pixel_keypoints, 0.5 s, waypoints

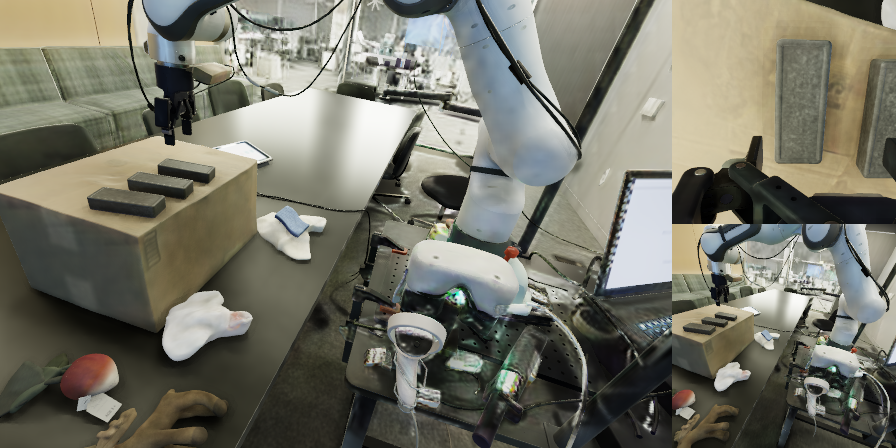R -374 -200 776, -16 85 49, -3 50 -87, 88. Camera 644, 14 -84 -52

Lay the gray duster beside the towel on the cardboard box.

R342293501357363507336385501
